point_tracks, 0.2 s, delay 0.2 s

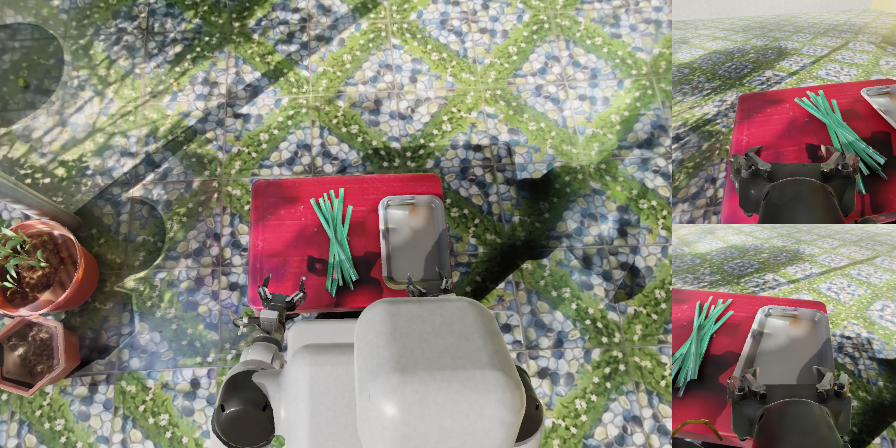R 248 138 1348, -12 -50 86, 98 -18 3, 81. L -140 149 1336, 12 -60 79, 99 13 -5, 88. Camera 1433, -1 -29 -96
0: (435.8, 299.4, 1.245)
1: (405.9, 275.6, 1.346)
2: (440.5, 269.1, 1.349)
10: (277.4, 308.3, 1.240)
11: (305.3, 279.4, 1.333)
12: (267.7, 274.4, 1.338)

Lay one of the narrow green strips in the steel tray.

0: (414.0, 279.4, 1.254)
1: (389.1, 261.8, 1.362)
2: (417.8, 256.6, 1.366)
